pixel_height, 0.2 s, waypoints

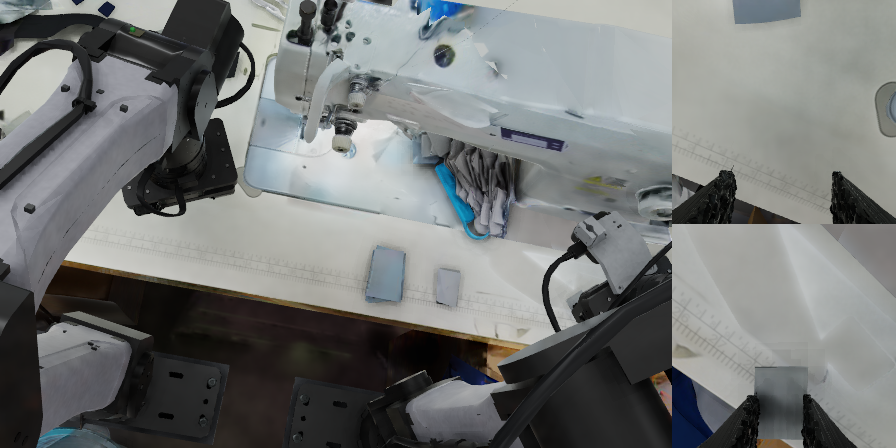R 359 662 108, -9 99 11, 87 2 49, 23. L -82 642 221, -3 100 2, 96 2 29, 48. Camera 708, 11 95 28, 99 -12 0

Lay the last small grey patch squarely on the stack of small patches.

R598308056501500498497 L170146072506499501501
